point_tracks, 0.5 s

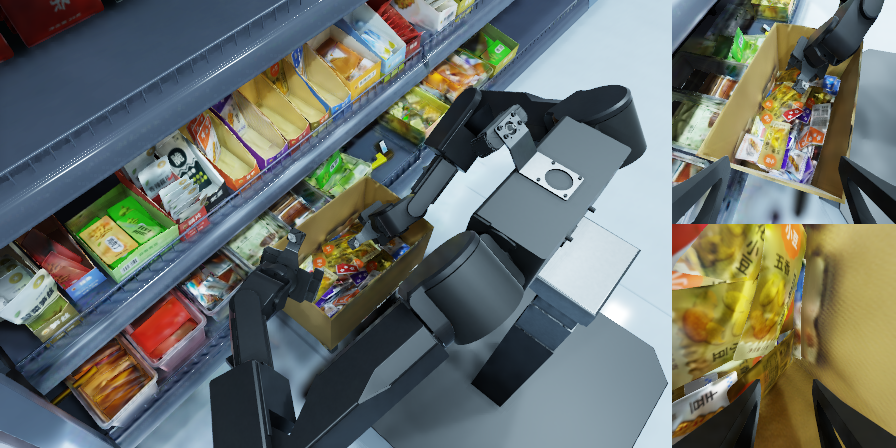R 86 7 1406, -31 10 95, -56 -82 -10, 40. L -70 85 1081, 34 -21 91, 89 38 -25, 83. Camera 1455, 0 -56 -83
0: (385.7, 221.9, 1.292)
1: (374.1, 235.5, 1.409)
2: (361.8, 217.3, 1.403)
10: (276.4, 283.4, 0.971)
11: (324.2, 275.1, 1.068)
12: (280.9, 255.2, 1.094)

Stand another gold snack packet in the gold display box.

0: (385.7, 221.9, 1.292)
1: (373.9, 235.3, 1.409)
2: (362.0, 217.5, 1.403)
10: (299.0, 286.4, 1.000)
11: (342.2, 285.2, 1.097)
12: (306.9, 263.4, 1.124)
